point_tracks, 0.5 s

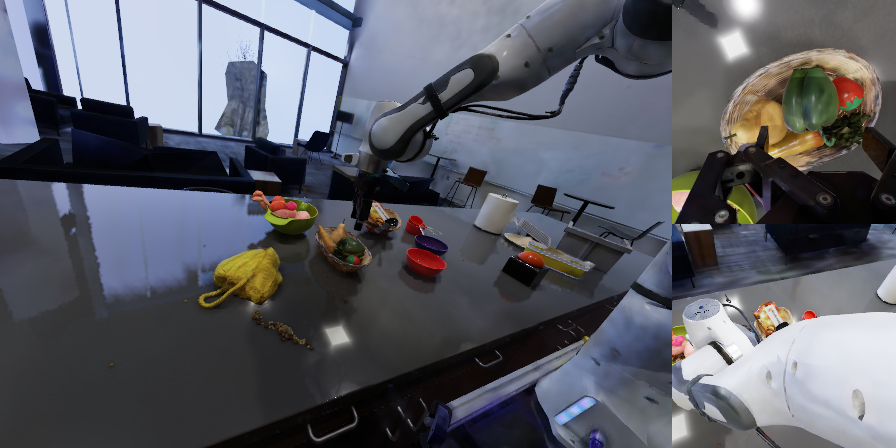R 60 1 748, -22 89 39, 5 41 -91, 83. Camera 425, 22 -89 -40
0: (365.8, 187.2, 0.701)
1: (353.4, 217.8, 0.795)
2: (357.4, 231.6, 0.701)

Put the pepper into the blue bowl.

0: (364.5, 198.8, 0.707)
1: (353.6, 227.8, 0.802)
2: (355.0, 242.6, 0.707)
